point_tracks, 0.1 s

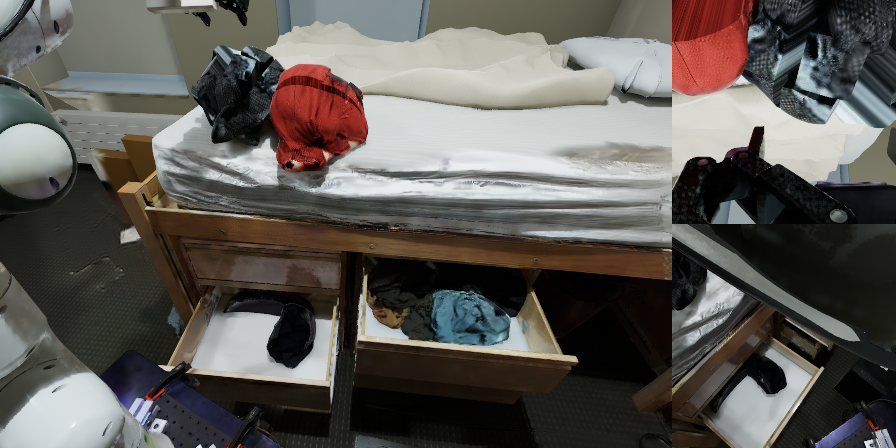R -253 -467 756, 16 15 98, -98 -9 17, 88. Camera 403, 0 -77 -64
0: (197.9, -21.8, 0.639)
1: (249.0, 23.7, 0.747)
2: (206.5, 24.4, 0.766)

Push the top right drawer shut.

0: (197.3, -14.8, 0.639)
1: (247.0, 31.7, 0.748)
2: (203.8, 31.6, 0.763)
